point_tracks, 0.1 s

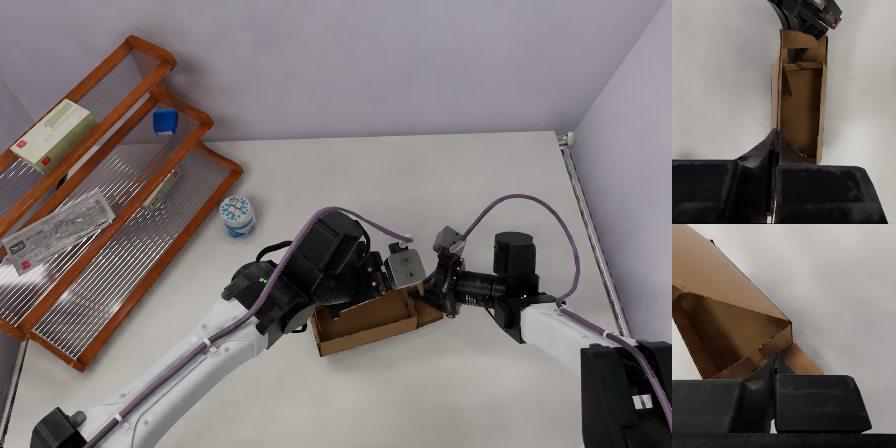R 143 124 907, -88 -9 46, 39 -70 60, 0. L 40 96 770, 62 4 78, 29 92 -27, 2. Camera 918, 1 -46 -89
0: (480.7, 302.5, 0.852)
1: (412.4, 296.0, 0.901)
2: (415.6, 287.4, 0.913)
10: (310.6, 291.0, 0.676)
11: (363.6, 292.1, 0.768)
12: (359.4, 278.9, 0.773)

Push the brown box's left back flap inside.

0: (480.7, 302.5, 0.852)
1: (412.4, 295.9, 0.901)
2: (415.6, 287.3, 0.913)
10: (313.0, 290.9, 0.687)
11: (365.3, 295.2, 0.777)
12: (361.6, 283.1, 0.784)
